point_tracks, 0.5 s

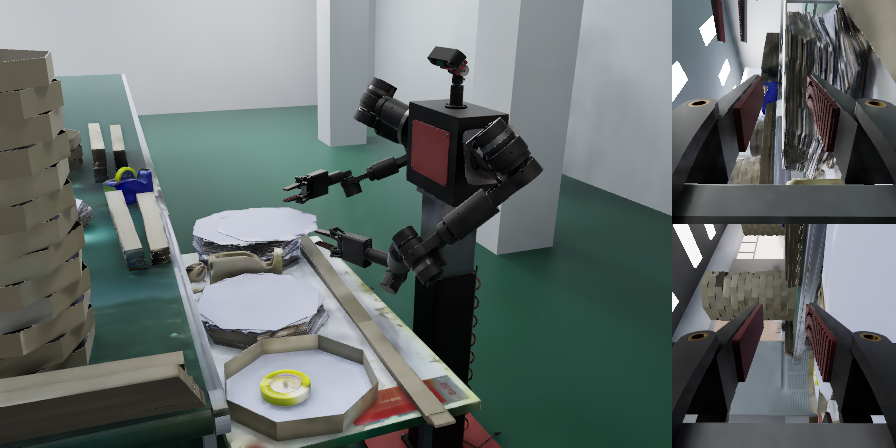R -179 -109 2315, -61 27 -75, -1 94 34, 35. L -56 47 2176, -73 -22 64, 1 94 34, 36. Camera 921, 0 -94 -34
0: (308.5, 187.3, 2.405)
1: (287.6, 187.4, 2.305)
2: (287.9, 201.5, 2.324)
10: (345.6, 246.0, 2.098)
11: (320.2, 244.9, 2.185)
12: (319.8, 230.0, 2.166)

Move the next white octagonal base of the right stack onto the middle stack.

0: (318.3, 178.1, 2.479)
1: (297.7, 177.8, 2.382)
2: (298.0, 191.8, 2.402)
10: (331.2, 241.2, 2.144)
11: (306.9, 240.3, 2.231)
12: (306.5, 225.4, 2.212)
